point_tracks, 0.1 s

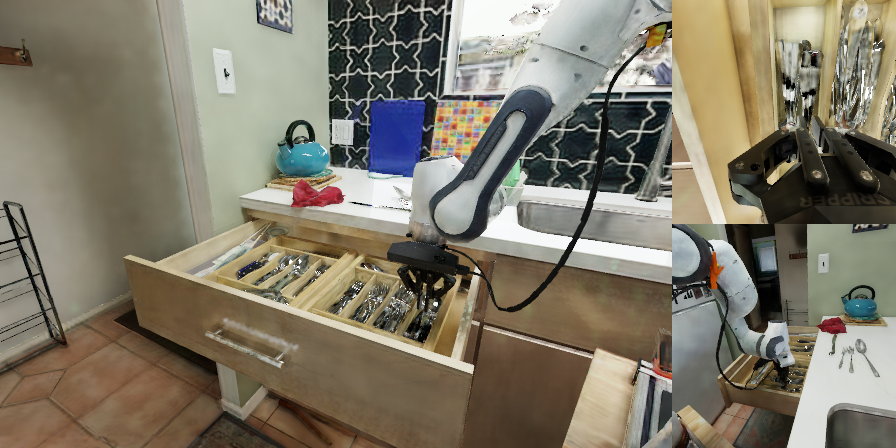R 206 190 766, 1 94 34, -86 -17 49, 14. Camera 298, 0 -94 -34
0: (427.5, 258.5, 0.725)
1: (430.5, 306.6, 0.758)
2: (416.2, 302.4, 0.775)

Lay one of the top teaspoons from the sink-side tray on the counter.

0: (426.8, 264.5, 0.733)
1: (429.6, 311.9, 0.765)
2: (415.1, 307.4, 0.782)
